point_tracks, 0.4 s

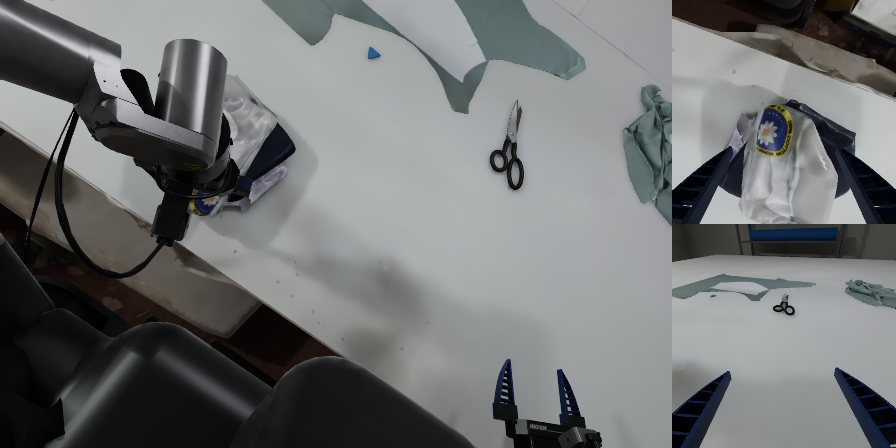R 354 267 780, 11 -86 49, 95 23 19, 102. L -226 -61 708, -27 21 94, -94 -27 -22, 102. Camera 862, 24 -21 -95
0: (541.8, 447.3, 0.721)
1: (503.5, 367.0, 0.769)
2: (562.6, 378.2, 0.792)
10: (195.3, 160.7, 0.595)
11: (158.9, 175.3, 0.695)
12: (234.6, 196.8, 0.721)

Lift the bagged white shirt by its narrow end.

10: (198.8, 163.9, 0.605)
11: (160.5, 176.9, 0.702)
12: (235.3, 198.0, 0.732)
